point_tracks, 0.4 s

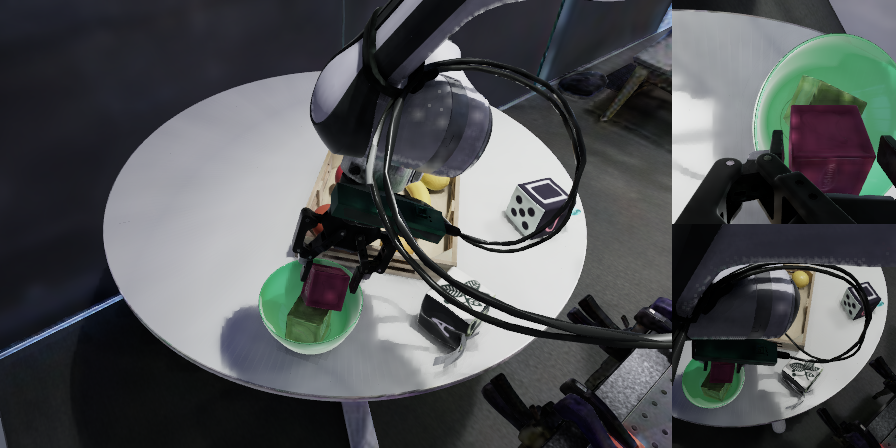R -11 84 634, -33 85 41, -94 -25 -25, 72. Camera 613, 1 -71 -71
0: (357.7, 210.5, 0.586)
1: (357.7, 289.0, 0.646)
2: (297.8, 275.1, 0.623)

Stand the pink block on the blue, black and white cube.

0: (357.2, 209.8, 0.588)
1: (356.6, 287.4, 0.650)
2: (297.2, 274.1, 0.625)
